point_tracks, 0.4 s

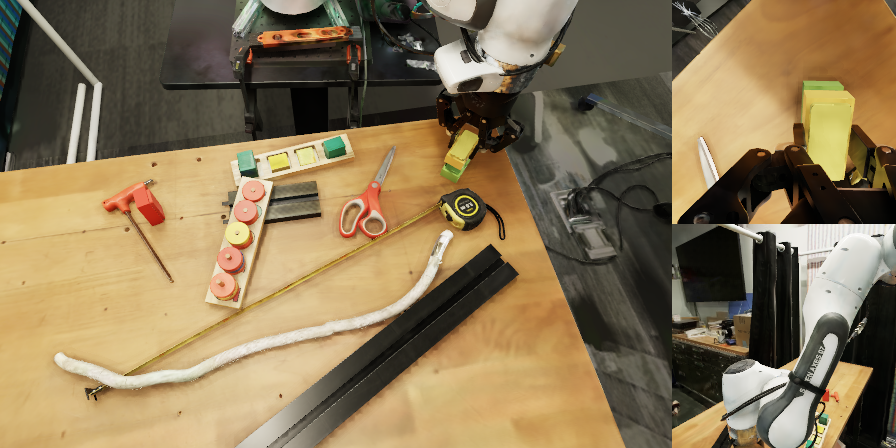R 214 -130 721, -2 43 90, 83 51 -23, 32. Camera 642, 1 -45 -89
0: (487.8, 95.7, 0.613)
1: (450.1, 138.9, 0.727)
2: (477.9, 153.3, 0.715)

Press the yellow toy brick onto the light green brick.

0: (485.6, 101.6, 0.624)
1: (457.5, 149.0, 0.733)
2: (468.2, 154.3, 0.729)
